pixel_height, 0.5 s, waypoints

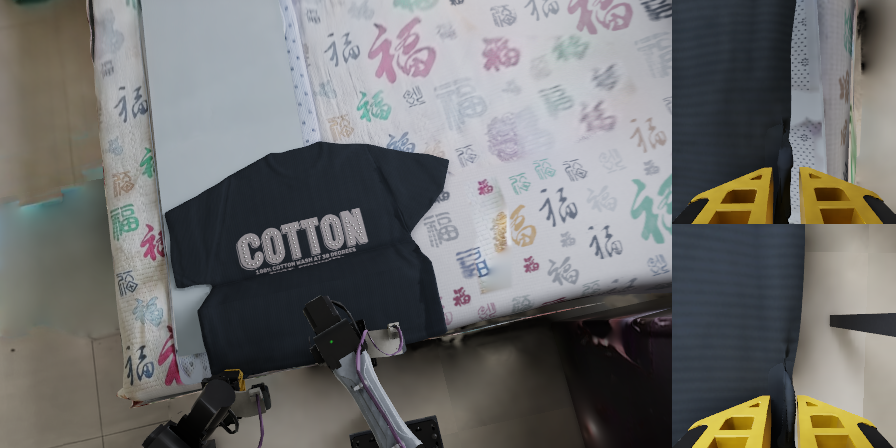R 72 1050 -39, 35 94 -2, 19 -9 -98, 9. L -200 1043 -107, 28 86 41, 20 37 -91, 9. Camera 1200, 1 98 22, 100 -1 0

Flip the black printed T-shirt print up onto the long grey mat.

R374362079497498499492 L252390080466500493491
